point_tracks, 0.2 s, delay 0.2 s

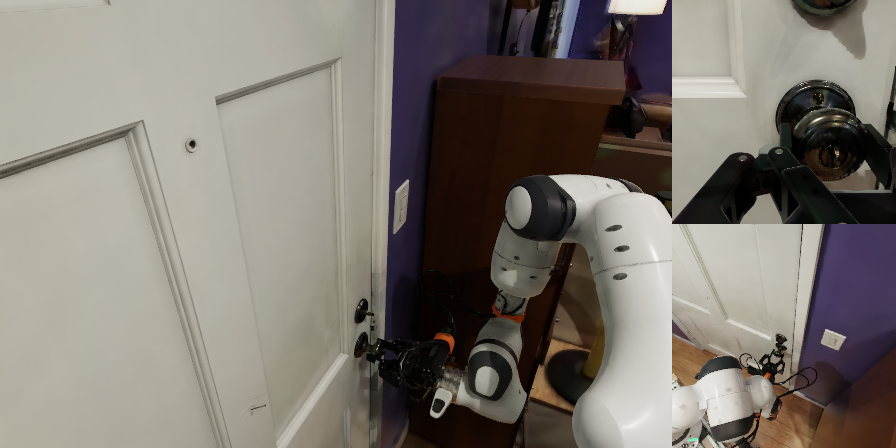R 99 317 1045, -87 -23 45, 50 -45 74, 53. Camera 623, -3 -86 -51
0: (421.0, 368.4, 0.992)
1: (368.9, 360.3, 1.018)
2: (381.4, 340.5, 1.072)

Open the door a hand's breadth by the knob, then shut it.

0: (421.1, 368.4, 0.990)
1: (372.6, 353.8, 1.030)
2: (378.1, 346.6, 1.057)
